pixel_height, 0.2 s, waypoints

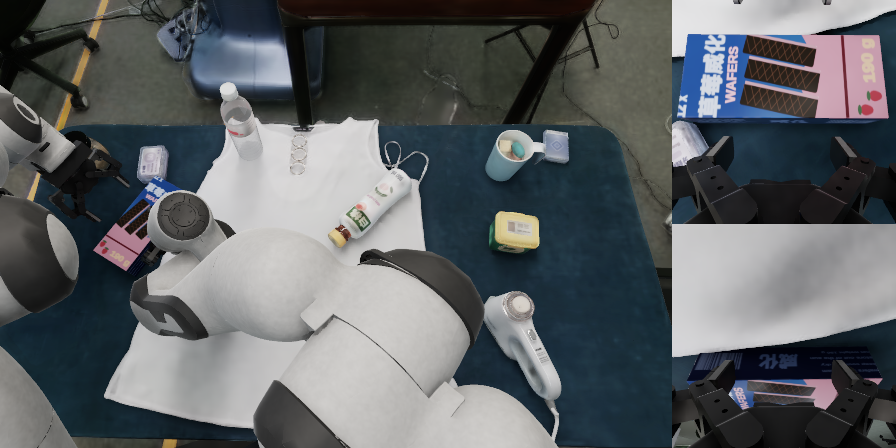R -361 817 313, -44 87 25, -50 -1 -86, 85. L -496 814 390, 36 91 -21, -50 -1 -87, 85. Camera 878, -1 92 38, 100 1 0

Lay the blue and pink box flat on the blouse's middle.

R171238034500500500500 L119208038500500500500
